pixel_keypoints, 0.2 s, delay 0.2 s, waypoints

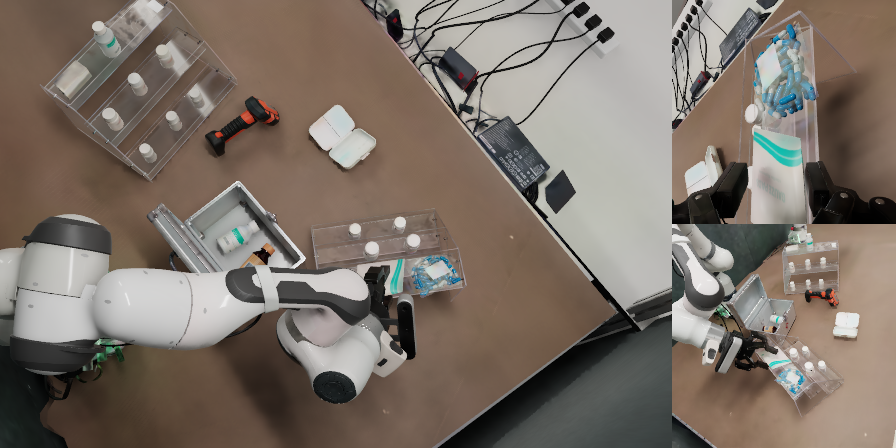R 106 128 1324, 30 -38 88, 12 93 36, 48. Camera 1493, 0 -30 -95

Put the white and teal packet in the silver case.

R533648493544565473546604490
